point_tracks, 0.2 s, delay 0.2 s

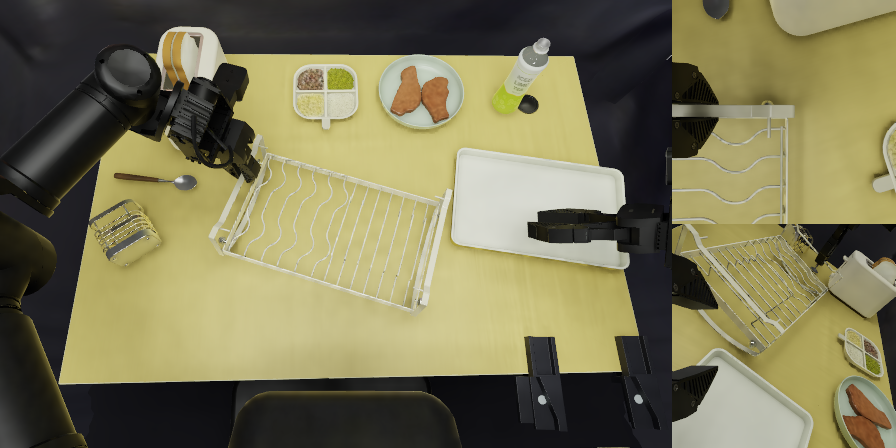R 357 0 735, -74 -4 67, 64 -31 70, 55. L -181 -101 831, 1 28 96, 95 28 -9, 10. Camera 870, 1 -32 -95
0: (619.3, 227.0, 0.655)
1: (531.2, 231.0, 0.709)
2: (544.1, 217.6, 0.762)
10: (229.8, 146.2, 0.716)
11: (252.3, 175.7, 0.830)
12: (238.1, 171.6, 0.833)

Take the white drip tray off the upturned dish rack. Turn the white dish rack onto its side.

0: (589.9, 228.3, 0.662)
1: (505.2, 224.8, 0.713)
2: (518.3, 223.4, 0.767)
10: (229.8, 146.2, 0.716)
11: (249.8, 175.0, 0.830)
12: (240.5, 172.3, 0.832)
